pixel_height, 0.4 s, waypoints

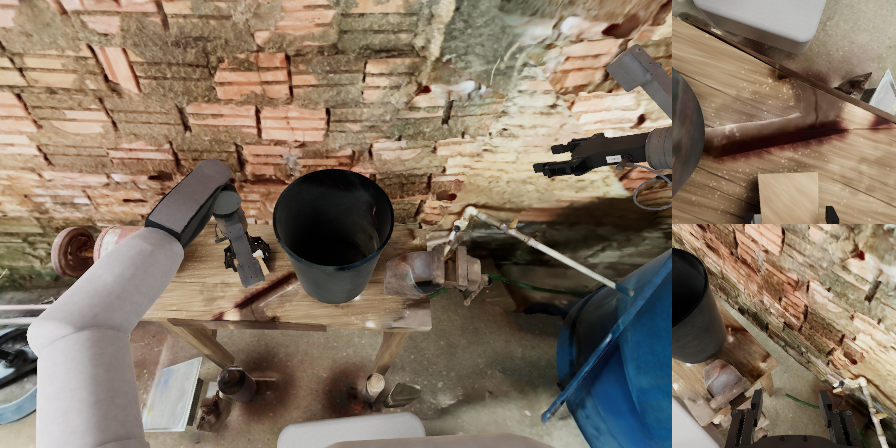R 373 452 428, -48 71 51, 73 0 68, 54. L -213 782 400, 2 100 -4, -91 0 -42, 70. Camera 837, 0 84 54, 100 0 0

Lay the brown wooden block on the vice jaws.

R552158386500500500501 L250263043500500500500
